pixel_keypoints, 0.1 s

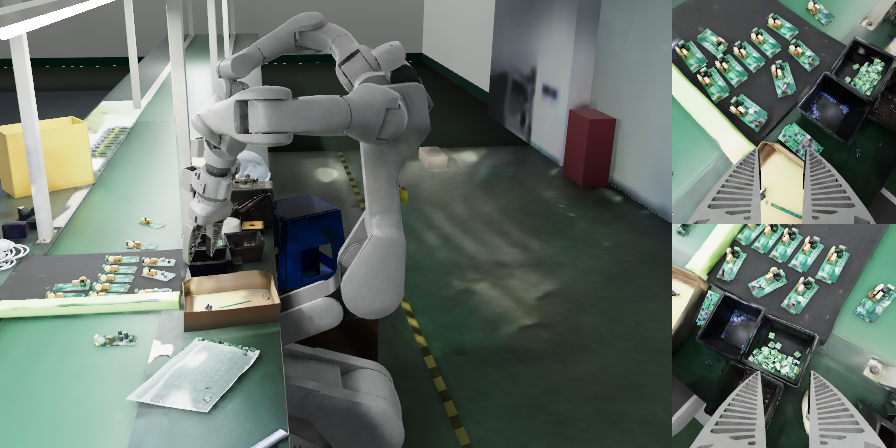R -333 -30 2078, -13 99 9, -61 -16 77, 60. L -332 72 1811, -27 81 53, 65 -26 72, 59. Base. Camera 802, 0 -94 -34

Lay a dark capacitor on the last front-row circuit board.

R386420500389487498373481501 L373484498377537499350552496 B500500500
